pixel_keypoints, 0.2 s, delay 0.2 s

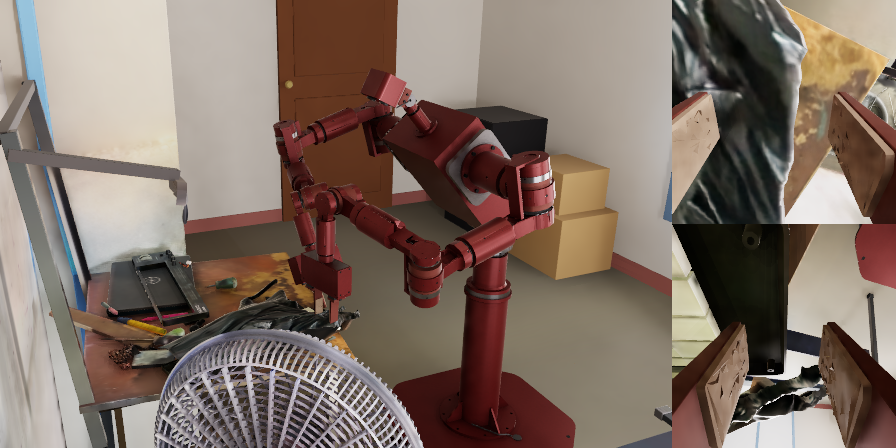R -21 208 1848, 30 95 -5, 77 -22 60, 32. L -25 218 1684, 0 94 35, 64 27 -72, 50. Base. Head 0 63. Camera 876, 0 -94 -34

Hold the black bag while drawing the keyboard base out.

R479557500487623501499616498 L489574503497648504481634501 B500500500
